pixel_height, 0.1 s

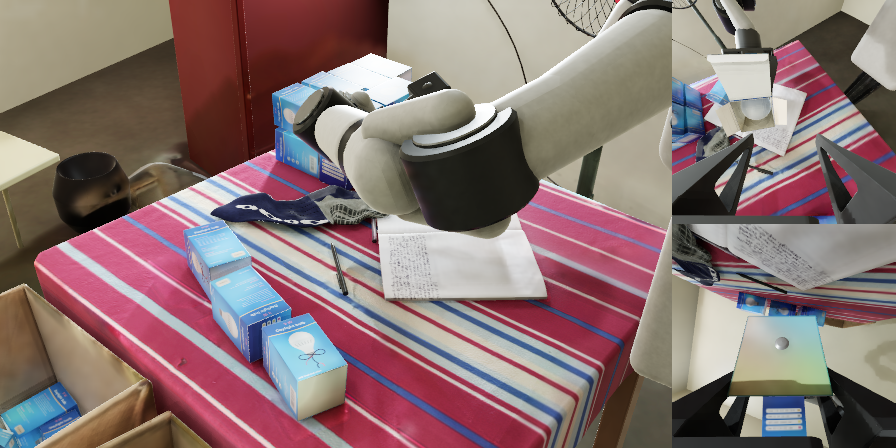R 188 600 995, -82 37 -44, 54 21 -82, 66. L 116 521 882, 64 67 36, 38 12 -92, 74. Camera 755, 0 56 83, 100 0 0

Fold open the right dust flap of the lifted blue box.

R460180155500500500497 L422173234500499500499
